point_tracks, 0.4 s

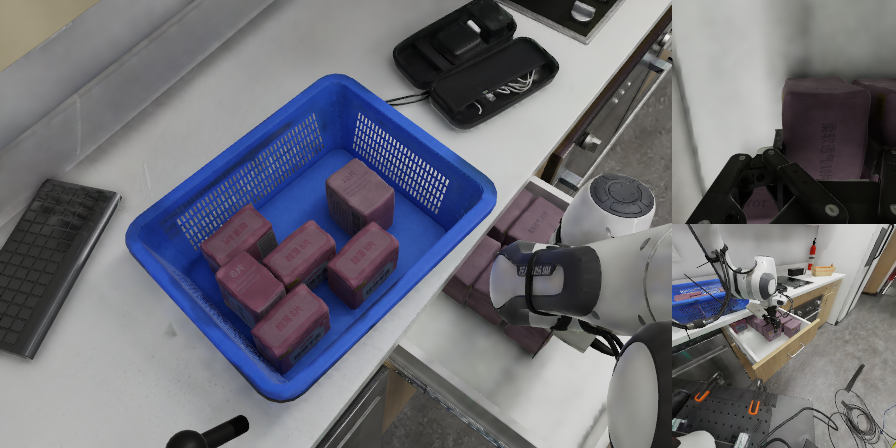R 331 135 993, 4 49 87, -76 -55 35, 63. Camera 851, -4 -50 -87
0: (565.5, 277.2, 0.889)
1: (567.2, 324.6, 0.979)
2: (521.8, 293.2, 1.008)

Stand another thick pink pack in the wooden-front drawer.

0: (566.0, 277.1, 0.889)
1: (558.0, 317.7, 0.985)
2: (531.8, 299.6, 1.001)
